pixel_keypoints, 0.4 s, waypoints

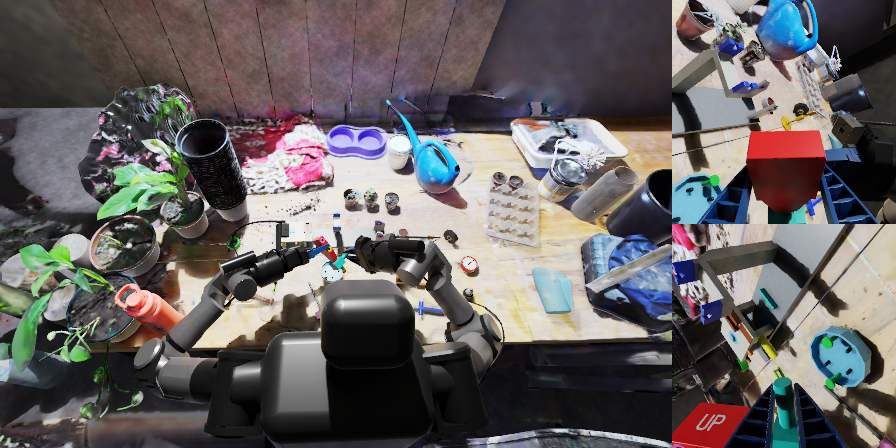R 36 98 1130, -64 -1 77, 40 85 35, 14. L -42 73 1096, 80 -33 50, 47 -16 -87, 45. Camera 1154, 1 -51 -86

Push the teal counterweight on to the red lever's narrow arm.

R537548498509539500511546496 L453558500488535518486537482
